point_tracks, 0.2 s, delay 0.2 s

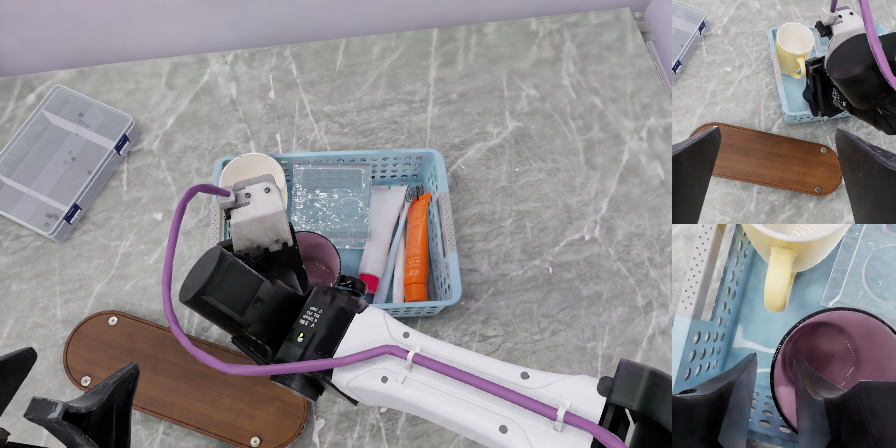R -81 60 694, -23 -39 89, 95 -29 12, 28. L -201 109 437, 19 -74 64, 98 7 -20, 88. Camera 743, 0 -39 -92
0: (282.8, 330.1, 0.587)
1: (248.4, 280.6, 0.691)
2: (287.4, 268.4, 0.697)
10: (-23.8, 542.9, 0.360)
11: (135.0, 377.5, 0.426)
12: (7.6, 359.7, 0.448)

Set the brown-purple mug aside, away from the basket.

0: (283.4, 329.0, 0.586)
1: (260.7, 275.9, 0.692)
2: (276.8, 270.9, 0.694)
10: (-23.9, 542.9, 0.360)
11: (135.0, 377.5, 0.426)
12: (7.5, 359.7, 0.448)
